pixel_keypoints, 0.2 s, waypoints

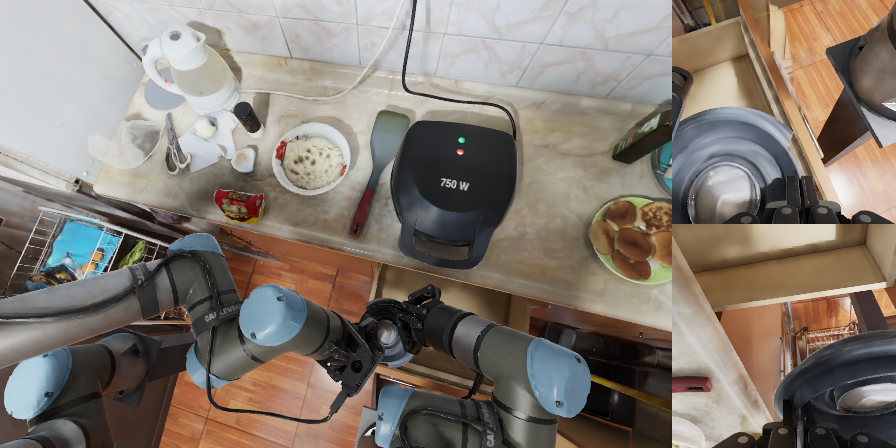R 123 170 652, -46 -3 89, -41 89 -19, 6. L 67 259 636, 51 49 71, -59 80 -13, 5. Camera 814, -13 -25 -96

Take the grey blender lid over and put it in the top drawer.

R605653500562619499559633501 L504675500527711498540681502
